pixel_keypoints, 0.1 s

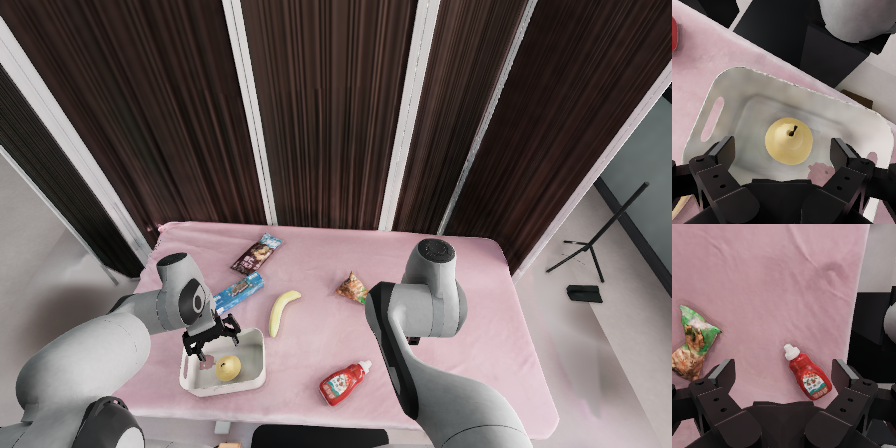R 181 258 905, -2 64 77, -1 77 -64, 85. L -328 358 985, 17 84 51, -88 36 -30, 85. Camera 1155, 1 -65 -76

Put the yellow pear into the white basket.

L367647493365705491401678494
